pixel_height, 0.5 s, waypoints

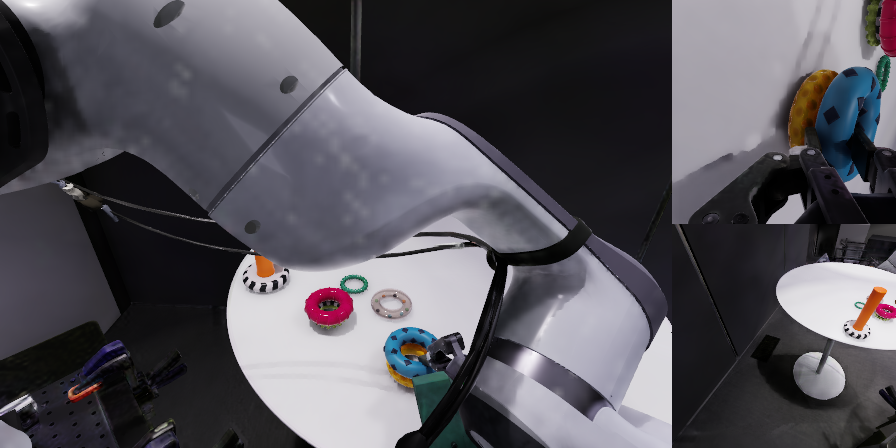R 135 451 355, -28 58 77, -19 -81 55, 29. Camera 494, -1 48 88, 100 2 0

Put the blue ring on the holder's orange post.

R339260172510500503471
